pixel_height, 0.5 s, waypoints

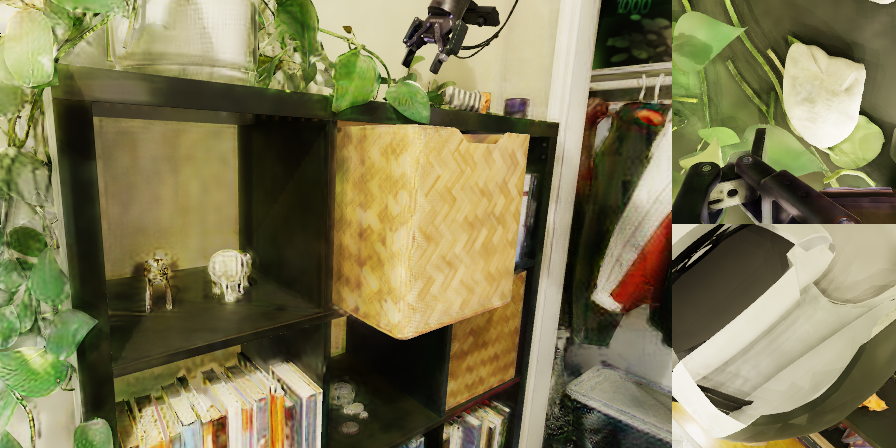R 171 -164 921, -38 92 6, 51 27 -82, 88. Camera -79, 1 19 98, 100 -3 0

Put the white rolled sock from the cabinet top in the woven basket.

R410099026500500500500
